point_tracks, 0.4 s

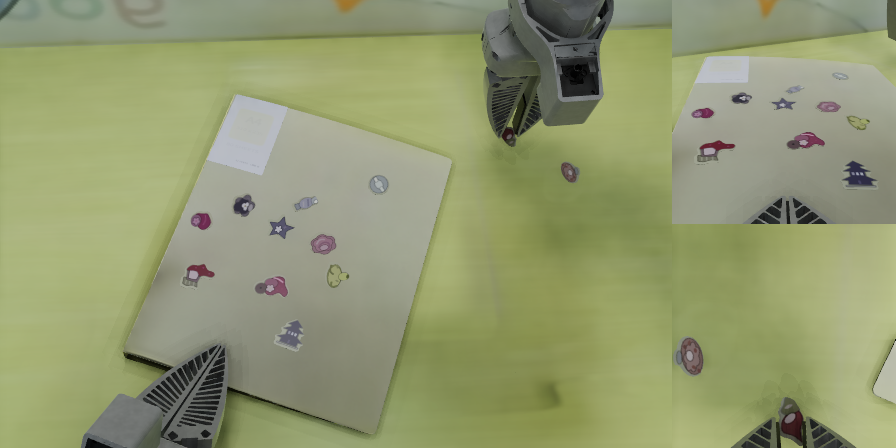R 182 -106 958, -4 41 91, -99 9 -8, 13. L -111 127 843, 32 -52 80, 94 30 -18, 0. Camera 817, 0 -51 -86
0: (537.1, 56.5, 0.849)
1: (524.9, 121.5, 0.959)
2: (494.5, 123.9, 0.956)
10: (153.7, 453.7, 0.748)
11: (225.6, 364.4, 0.842)
12: (205.9, 357.2, 0.845)

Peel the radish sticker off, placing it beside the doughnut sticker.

0: (586.0, 58.2, 0.866)
1: (570.4, 123.0, 0.976)
2: (543.4, 123.8, 0.975)
10: (154.0, 453.8, 0.748)
11: (225.8, 364.4, 0.841)
12: (206.1, 357.2, 0.845)
